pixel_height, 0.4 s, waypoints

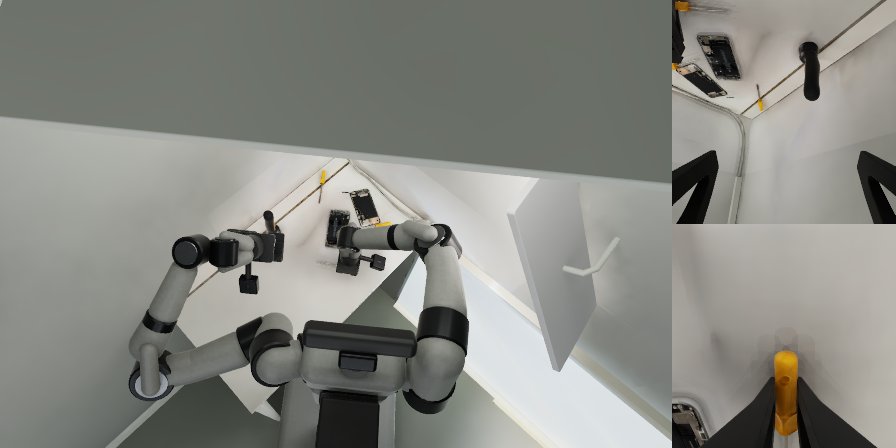R 66 1226 502, 4 100 7, -19 7 -98, 13. L -168 926 443, 10 84 54, -99 4 11, 89. Camera 1245, 2 88 47, 100 -2 0

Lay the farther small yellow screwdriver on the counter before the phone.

R349267015501501500487 L262242319500500500499
